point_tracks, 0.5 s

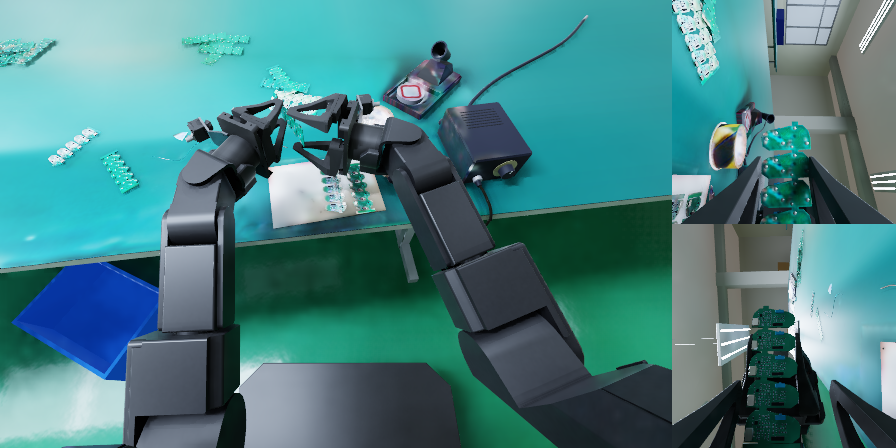R -61 -151 482, -97 -22 14, 0 52 86, 68. L -94 -179 488, 49 -76 43, -2 -50 -87, 36. Base. Camera 460, 0 -50 -87
0: (371.1, 144.5, 0.465)
1: (294.8, 107.3, 0.444)
2: (300.8, 150.5, 0.519)
10: (231.5, 164.2, 0.436)
11: (274.9, 99.7, 0.463)
12: (281.2, 127.7, 0.512)
base: (0.000, 0.000, 0.000)

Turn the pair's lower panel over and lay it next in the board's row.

0: (372.3, 143.8, 0.463)
1: (295.6, 106.5, 0.442)
2: (301.7, 149.9, 0.518)
10: (232.0, 164.3, 0.437)
11: (276.0, 101.7, 0.466)
12: (281.5, 126.7, 0.510)
